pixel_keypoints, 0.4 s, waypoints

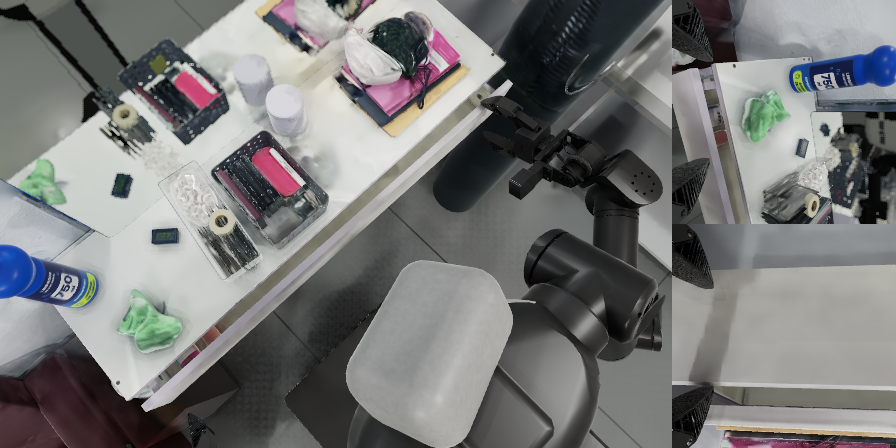R 332 -249 1065, -61 -52 60, -30 -55 -78, 92. L -270 307 705, -38 -53 75, 89 -44 14, 92. Camera 880, 0 -27 -96

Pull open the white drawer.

R689355468655375485638316512
